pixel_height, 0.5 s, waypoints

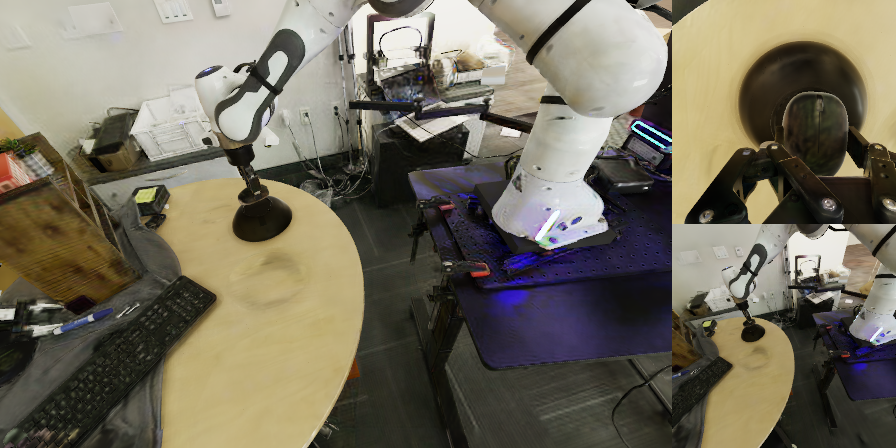R -303 547 713, 1 100 0, 53 -1 -85, 62. Camera 661, -7 70 71, 100 10 0

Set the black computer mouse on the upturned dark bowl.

R257200080501500501460
